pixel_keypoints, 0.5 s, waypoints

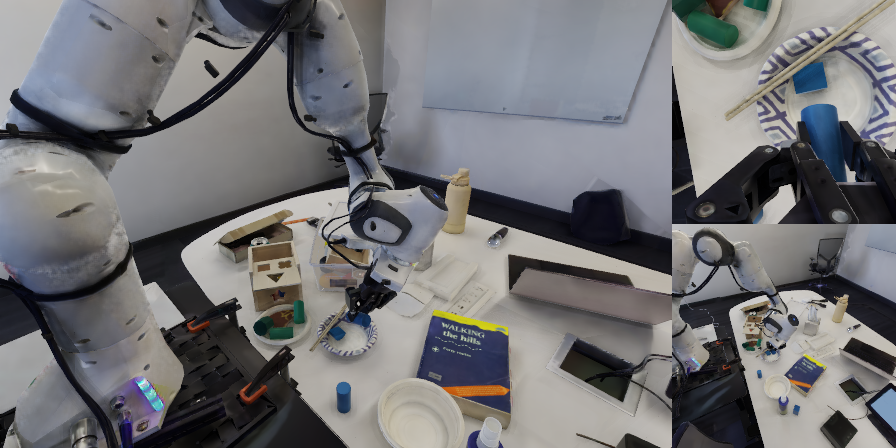R 50 215 775, -39 77 51, 84 7 54, 29. Camera 647, -2 -89 -45

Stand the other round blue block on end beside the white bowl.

R543593497523668440532671410
